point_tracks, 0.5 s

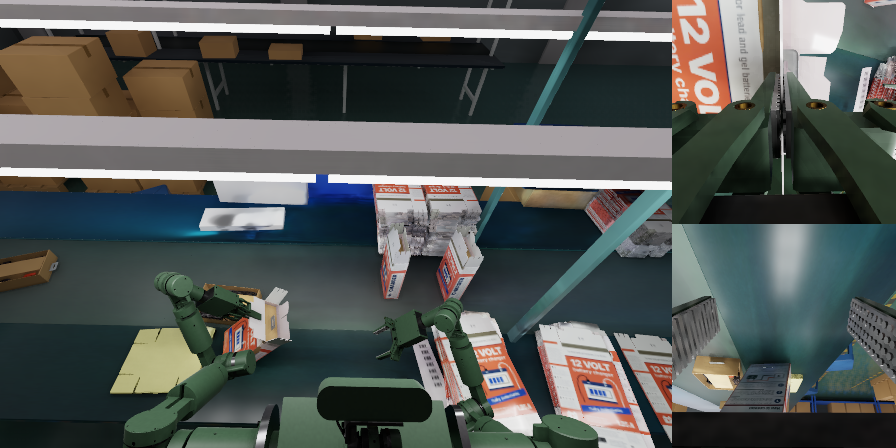R 149 447 1129, -61 56 56, 4 73 -68, 84. L -279 327 1082, 57 49 67, 80 -50 -32, 1. Camera 1292, 1 -69 -72
0: (400.2, 333.8, 1.062)
1: (374.7, 331.9, 1.165)
2: (378.5, 360.2, 1.094)
10: (229.6, 306.5, 1.002)
11: (258.9, 315.7, 1.079)
12: (254.5, 318.2, 1.086)

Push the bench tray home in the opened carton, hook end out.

0: (438.1, 331.2, 1.002)
1: (411.2, 330.4, 1.112)
2: (418.5, 360.3, 1.042)
10: (181.3, 314.0, 0.946)
11: (220.1, 313.7, 1.023)
12: (217.4, 317.2, 1.030)
